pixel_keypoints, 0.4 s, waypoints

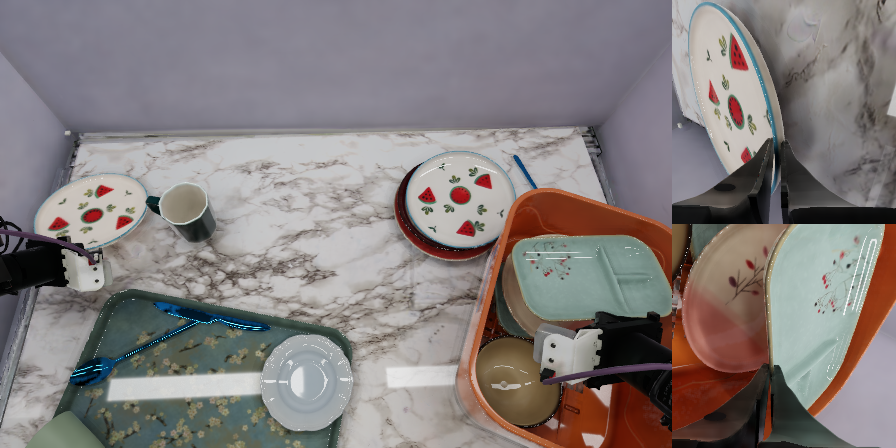R 364 133 605, -19 -23 96, -4 -97 -24, 3. L -455 47 775, 36 -17 92, 5 99 16, 6. Camera 772, 0 -45 -89

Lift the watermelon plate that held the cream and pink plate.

R830718544754656534755638535 L168547471242526475240509474
